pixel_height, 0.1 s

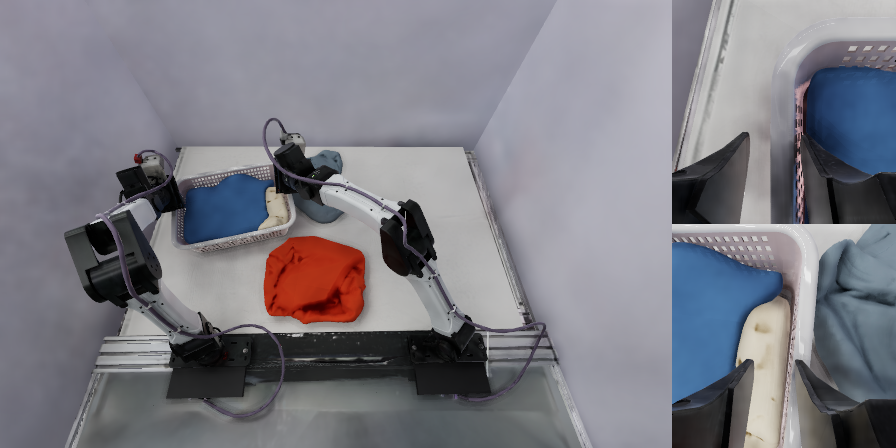R -145 714 577, -43 58 69, 90 25 35, 30. L -487 768 545, -17 63 76, 97 -5 25, 38. Camera 858, 2 85 52, 100 -2 0

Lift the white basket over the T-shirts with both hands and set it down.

R283183144500500500499 L161200093500500504499
